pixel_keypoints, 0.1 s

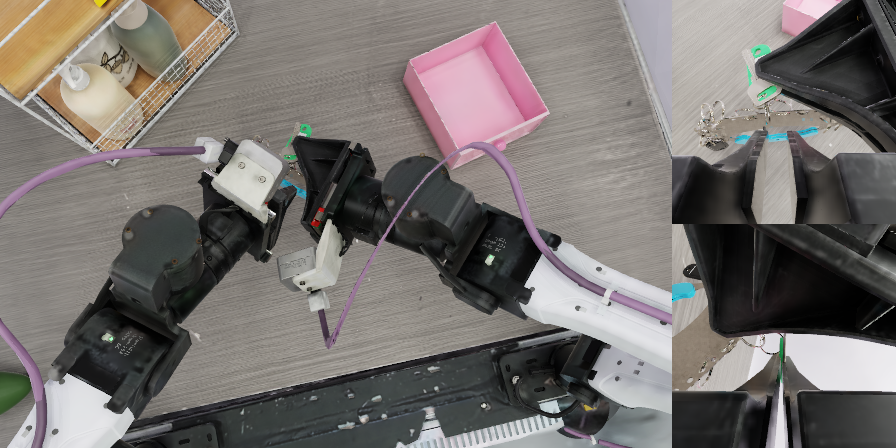R -39 -82 560, -86 -32 40, -27 -39 -88, 4. L -63 -43 573, 54 -67 51, 82 56 -13, 14. Camera 764, 0 -18 -98

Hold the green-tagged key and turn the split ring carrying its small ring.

R561436500468397496463384503 L375549495457452498430424498
